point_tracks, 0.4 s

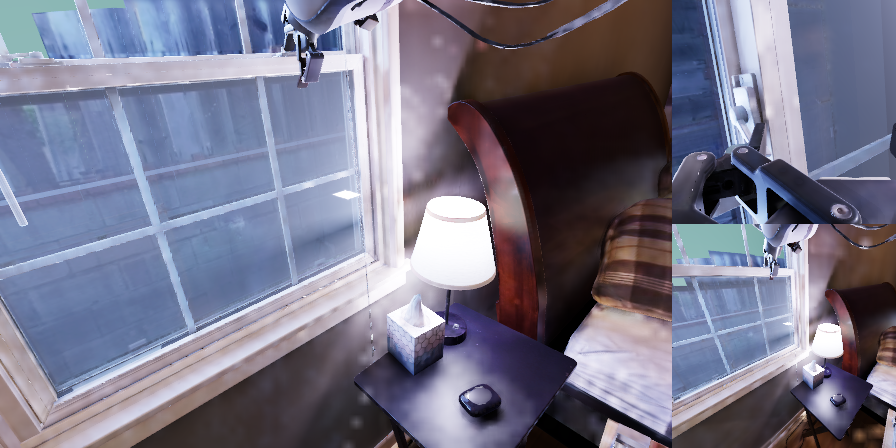R -85 -323 672, -30 29 91, 32 93 -19, 88. Camera 728, -9 -92 -39
0: (307.6, 17.6, 0.563)
1: (287.4, 46.6, 0.682)
2: (302.8, 90.0, 0.662)

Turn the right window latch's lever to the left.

0: (302.6, 17.9, 0.563)
1: (283.8, 47.9, 0.683)
2: (299.2, 90.6, 0.661)
